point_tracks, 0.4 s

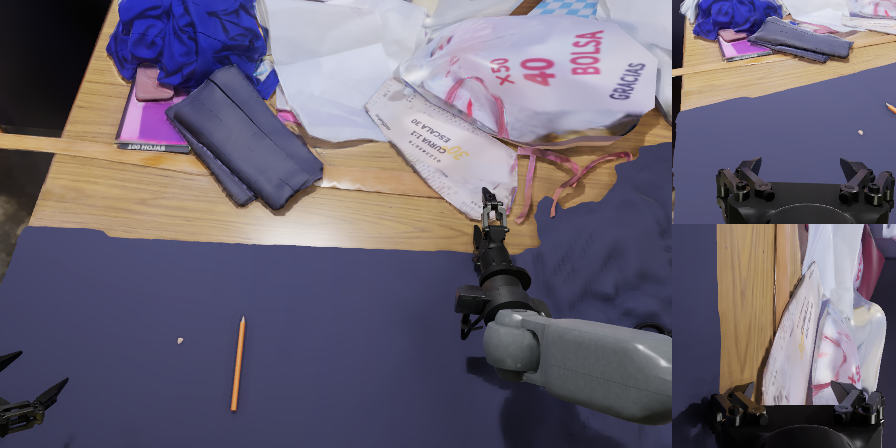R 261 -27 1083, 0 -65 76, 1 -76 -65, 88. L -438 214 892, 38 -36 85, 89 40 -22, 89. Camera 1003, 0 -44 -90
0: (493.5, 254.5, 0.992)
1: (475.6, 231.6, 1.118)
2: (485.6, 184.8, 1.048)
10: (-30.8, 419.4, 0.790)
11: (70.7, 384.4, 0.880)
12: (13.2, 351.3, 0.905)

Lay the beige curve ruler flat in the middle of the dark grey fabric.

0: (491.9, 255.8, 0.998)
1: (474.7, 233.2, 1.124)
2: (483.8, 186.2, 1.054)
